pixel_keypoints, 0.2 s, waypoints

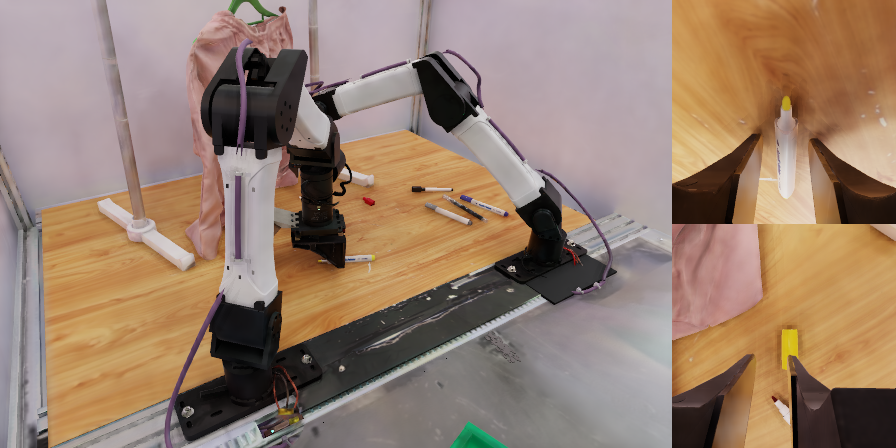R -82 -131 1124, -12 18 98, 98 16 10, 23. L 1 66 887, 0 86 52, -9 -51 85, 31. Camera 532, 0 -85 -52

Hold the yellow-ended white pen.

R470399499459420500479425500 L501470499499538503502563497
